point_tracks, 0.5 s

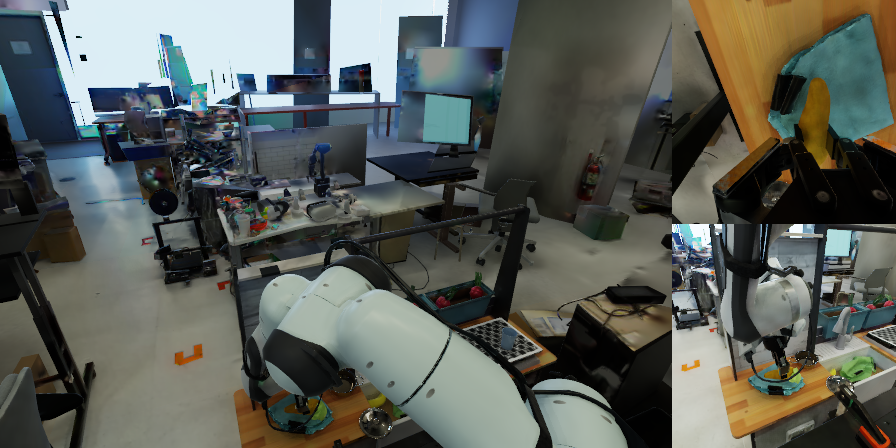R -91 534 1043, 17 88 43, -20 -40 89, 25. Camera 997, 0 -90 -43
0: (295.8, 377.5, 0.991)
1: (305.9, 412.7, 1.023)
2: (303.9, 399.6, 1.063)

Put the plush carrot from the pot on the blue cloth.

0: (295.5, 382.3, 1.007)
1: (304.8, 412.7, 1.051)
2: (304.2, 406.7, 1.069)
